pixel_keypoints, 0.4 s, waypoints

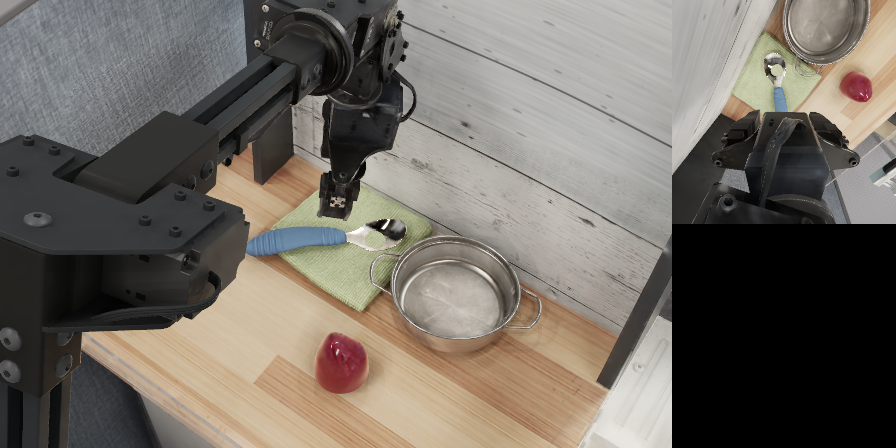R -1 -37 660, -12 59 80, -4 80 -59, 50. Camera 612, 0 -60 -80

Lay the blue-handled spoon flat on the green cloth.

R462177387472324411467447400
